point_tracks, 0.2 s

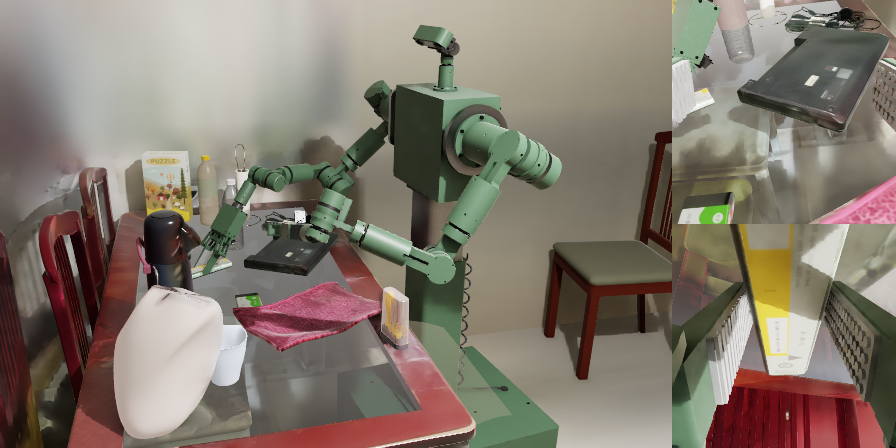R -420 137 2077, -47 87 -14, 67 25 -70, 39. L -127 15 1850, -24 -3 97, 97 4 24, 83. Camera 878, 0 -94 -34
0: (221.8, 234.2, 2.093)
1: (198.0, 264.6, 2.097)
2: (207.9, 270.3, 2.056)
10: (299.0, 231.1, 1.734)
11: (308.9, 229.9, 1.863)
12: (272.6, 228.7, 1.838)

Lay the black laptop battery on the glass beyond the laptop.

0: (221.8, 235.2, 2.094)
1: (201.2, 267.4, 2.085)
2: (204.5, 269.3, 2.071)
10: (298.9, 231.0, 1.734)
11: (309.1, 229.9, 1.863)
12: (272.3, 228.6, 1.837)
